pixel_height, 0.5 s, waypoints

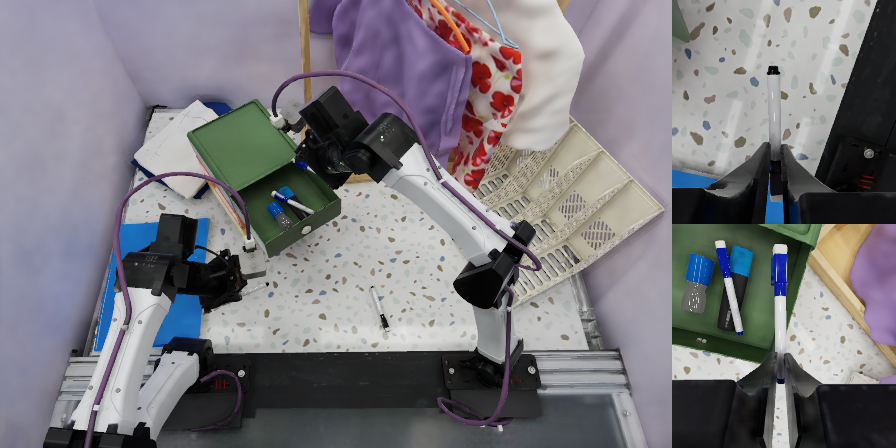R -17 685 482, -40 77 49, 60 -19 78, 8. L -187 821 287, 60 78 19, 32 -1 -95, 9. Camera 973, 1 88 48, 100 -1 0

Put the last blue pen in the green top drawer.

R314187252491488492492 L239293153500500500491
